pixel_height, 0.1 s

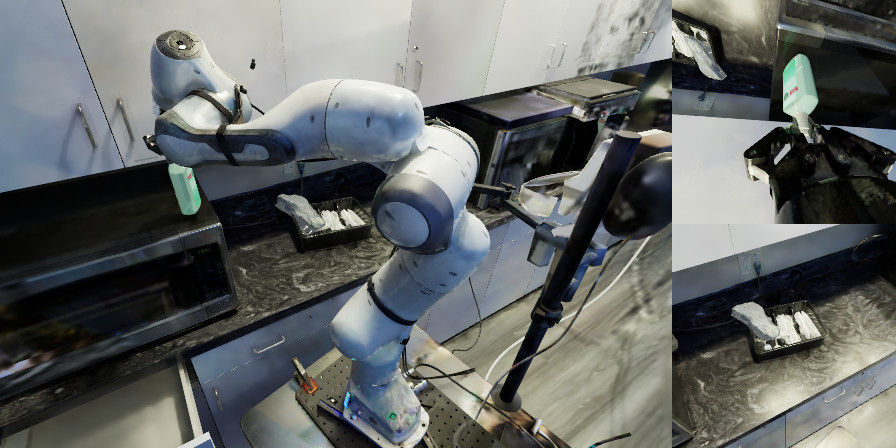R -383 349 787, -40 76 51, -77 1 -63, 21. Camera 1071, 0 57 82, 100 -1 0

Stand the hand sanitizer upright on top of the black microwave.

R160150732502499504479
